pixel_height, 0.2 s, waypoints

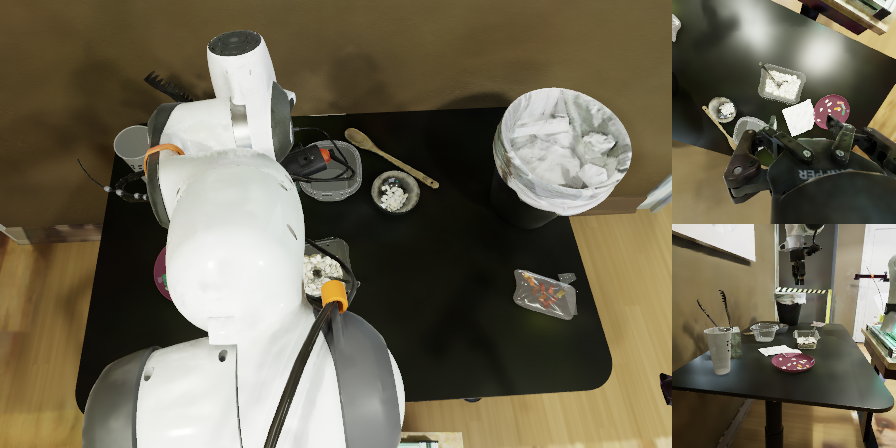R -112 802 459, 5 99 -10, -91 0 -42, 88. Camera 1137, 0 89 45, 100 0 0

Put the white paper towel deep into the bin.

R265181250503479506500
